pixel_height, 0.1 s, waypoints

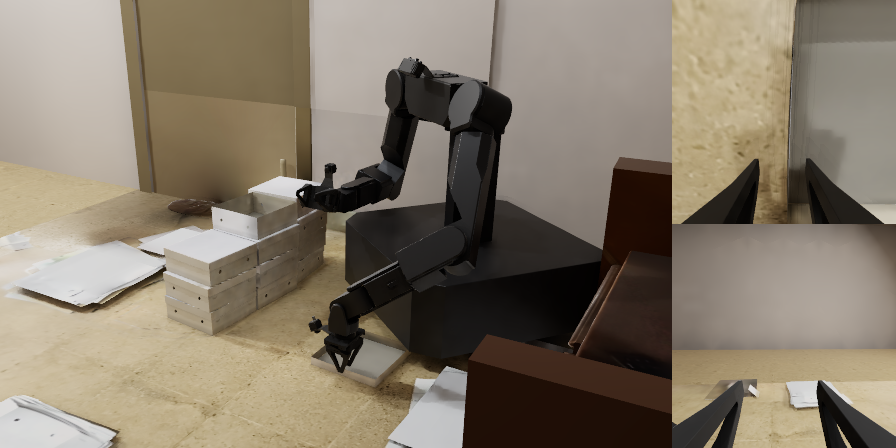R -79 557 1760, -49 -38 -78, -84 -1 54, 58. L 21 932 1487, -1 100 0, 54 1 84, 35. Camera 972, 0 34 94, 100 0 0

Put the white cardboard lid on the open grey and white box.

R308195414500500500501 L343367029500502500501
